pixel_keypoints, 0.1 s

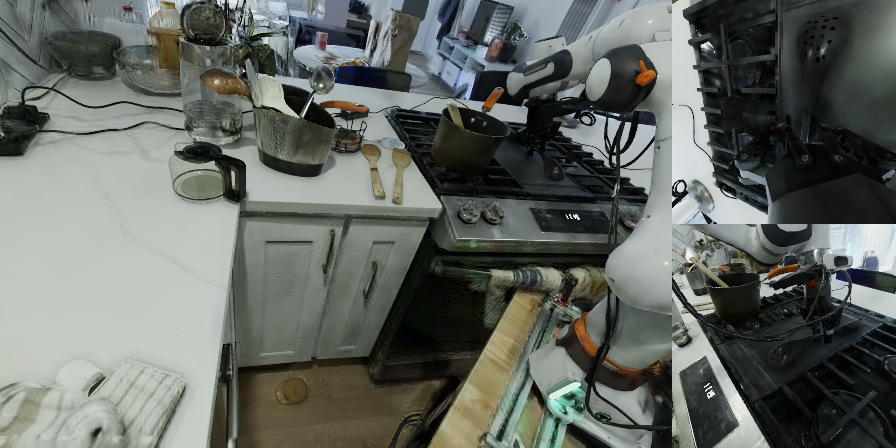R 684 -251 1115, 24 80 56, -96 26 5, 32. Camera 447, 16 -76 -63

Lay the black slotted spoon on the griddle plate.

R701333493703383493691387493
